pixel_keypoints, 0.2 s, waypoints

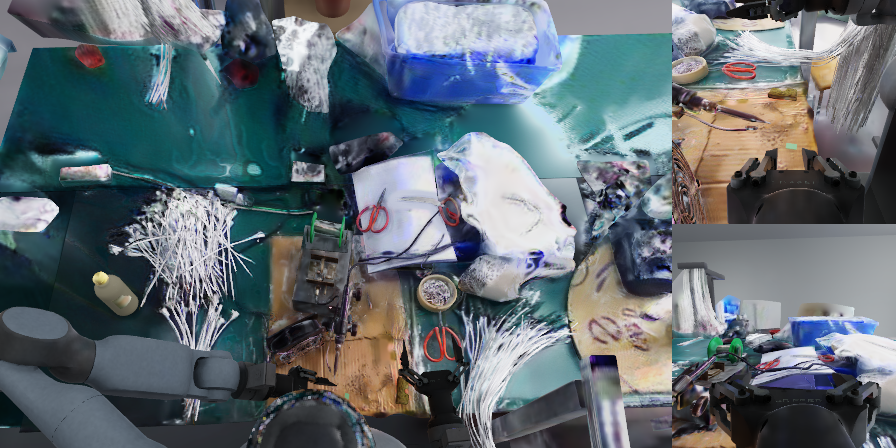R 198 244 1132, -10 -83 55, 100 -8 5, 103. L -7 388 1197, 79 29 54, -1 89 -46, 32. Camera 1273, 0 -46 -89

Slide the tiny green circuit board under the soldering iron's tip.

R602750500 L453742501497766502497736500
